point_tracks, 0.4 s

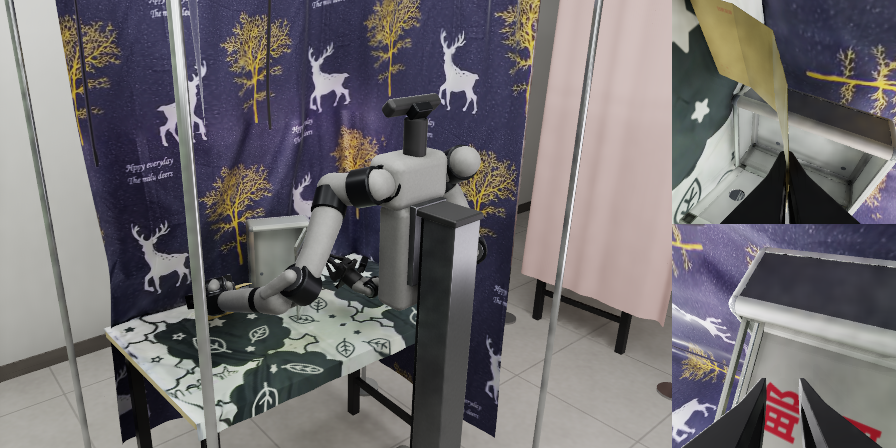R -28 114 1959, -74 -58 34, -30 74 60, 20. L -330 201 1802, -6 -1 100, -23 -97 -3, 1. Camera 959, 0 -94 -34
0: (354.7, 280.6, 1.918)
1: (329.2, 254.1, 1.947)
2: (325.6, 262.7, 1.972)
10: (222.1, 295.5, 1.683)
11: (226.5, 286.9, 1.802)
12: (228.1, 293.5, 1.803)

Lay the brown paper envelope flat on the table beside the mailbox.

0: (354.7, 280.6, 1.918)
1: (329.1, 254.1, 1.947)
2: (325.7, 262.7, 1.971)
10: (229.0, 311.2, 1.666)
11: (233.4, 304.1, 1.786)
12: (235.1, 310.6, 1.785)
